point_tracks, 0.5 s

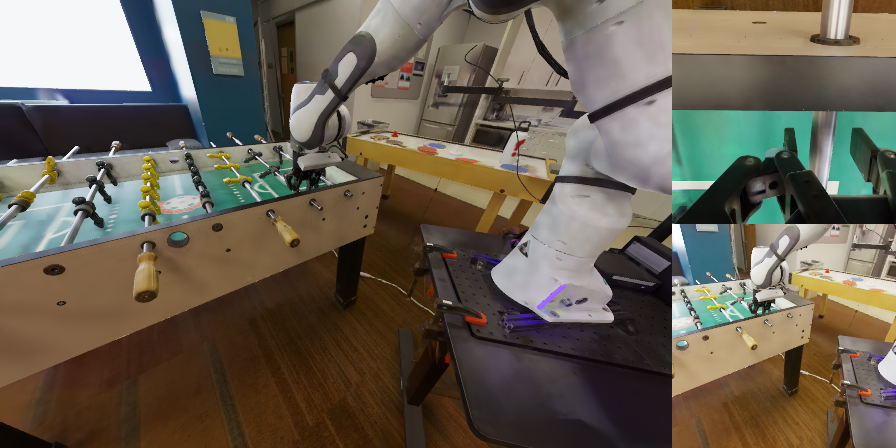R -123 -108 776, -14 77 62, -81 28 -52, 44. Camera 415, 5 -84 -55
0: (303.8, 163.5, 0.701)
1: (310.1, 192.8, 0.792)
2: (294.4, 196.4, 0.759)

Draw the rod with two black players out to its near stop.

0: (314.4, 142.3, 0.613)
1: (322.8, 178.3, 0.704)
2: (302.8, 182.5, 0.667)
